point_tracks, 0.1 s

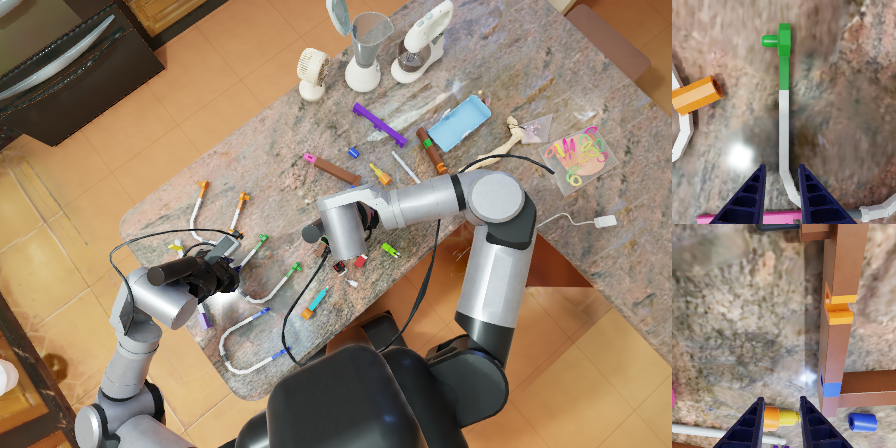R 63 -51 911, 17 -12 98, -86 -50 9, 24. L -260 103 891, 25 -13 96, 77 63 -11, 23. Camera 960, 0 -17 -99
0: (354.5, 207.8, 0.794)
1: (366.8, 208.9, 0.910)
2: (352.4, 200.6, 0.913)
10: (207.5, 276.7, 0.776)
11: (241.8, 269.2, 0.889)
12: (229.5, 258.4, 0.894)

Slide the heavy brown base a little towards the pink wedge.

0: (347.2, 207.8, 0.791)
1: (360.4, 208.2, 0.907)
2: (345.5, 200.1, 0.910)
10: (207.6, 276.8, 0.776)
11: (241.6, 269.0, 0.889)
12: (229.7, 258.6, 0.893)
